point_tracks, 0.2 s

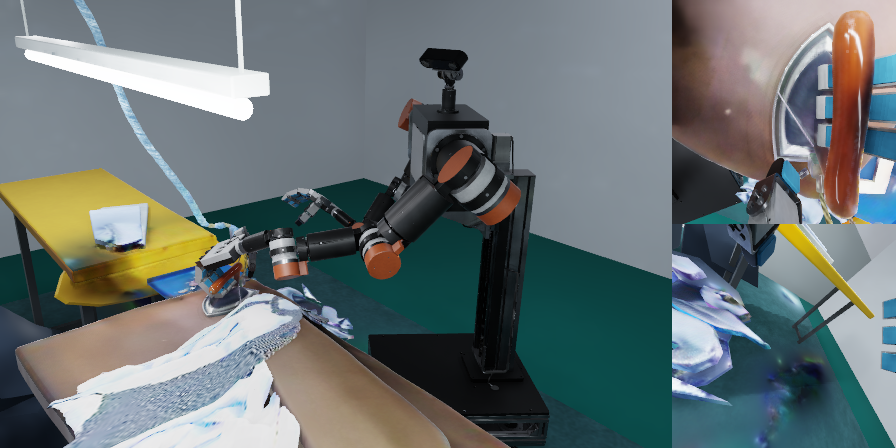R -160 -26 2526, -67 74 9, 20 30 -93, 142, tips -102 -34 149, -164 -200 127, -135 -219 125, -105 -237 123. L -290 168 1840, 40 84 38, -91 42 3, 34, tips -101 66 135, -98 113 134, -69 125 130, -42 139 125. Base. Head 38 40. Camera 854, 0 -94 -34
0: (316.8, 196.4, 2.515)
1: (294.9, 212.2, 2.602)
2: (300.4, 223.4, 2.451)
3: (-0.102, -0.034, 0.149)
4: (-0.164, -0.200, 0.127)
5: (-0.135, -0.219, 0.125)
6: (-0.105, -0.237, 0.123)
10: (222.0, 246.7, 1.794)
11: (232.5, 282.9, 1.841)
12: (248.5, 275.5, 1.839)
13: (-0.101, 0.066, 0.135)
14: (-0.098, 0.113, 0.134)
15: (-0.069, 0.125, 0.130)
16: (-0.042, 0.139, 0.125)
base: (0.000, 0.000, 0.000)
head: (0.663, 0.698)

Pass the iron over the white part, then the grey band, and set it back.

0: (316.9, 196.4, 2.515)
1: (294.9, 212.2, 2.601)
2: (300.5, 223.5, 2.451)
10: (219.2, 246.1, 1.799)
11: (228.6, 282.9, 1.844)
12: (247.1, 274.4, 1.842)
13: (-0.102, 0.065, 0.136)
14: (-0.100, 0.117, 0.136)
15: (-0.070, 0.127, 0.132)
16: (-0.044, 0.142, 0.127)
head: (0.662, 0.696)
